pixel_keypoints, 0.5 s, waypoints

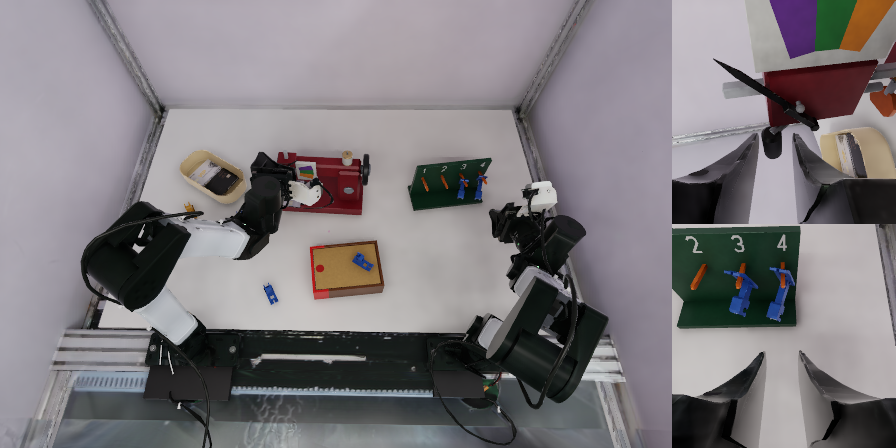R 389 -28 874, -11 -72 69, 99 -11 4, 24. L -168 -147 889, 8 -77 63, -1 63 77, 27. Camera 874, -1 -48 -88

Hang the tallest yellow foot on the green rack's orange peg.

R688541500657484500673481500 L416479482429431481426412486
